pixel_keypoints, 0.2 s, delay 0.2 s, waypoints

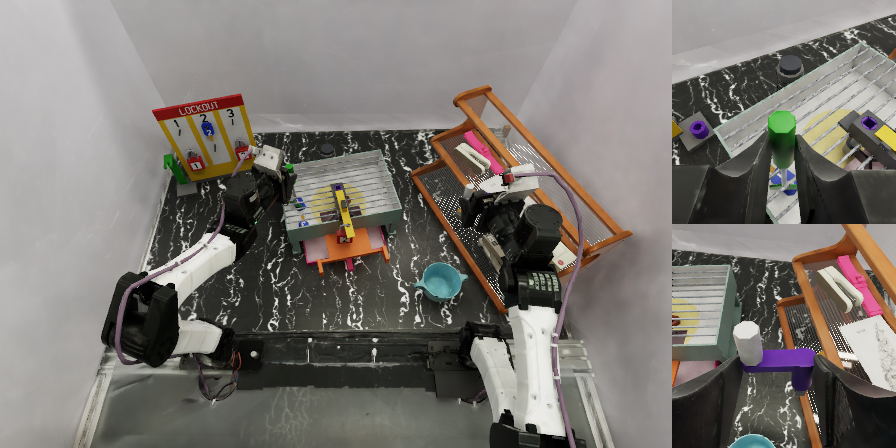R 304 -57 797, -17 -75 64, 98 -15 8, 57. L -117 -126 930, 44 -72 54, 90 36 -25, 18. Camera 962, -2 -51 -86

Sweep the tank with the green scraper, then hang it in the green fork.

R666526501632463502648459498 L411457509458431479454423479
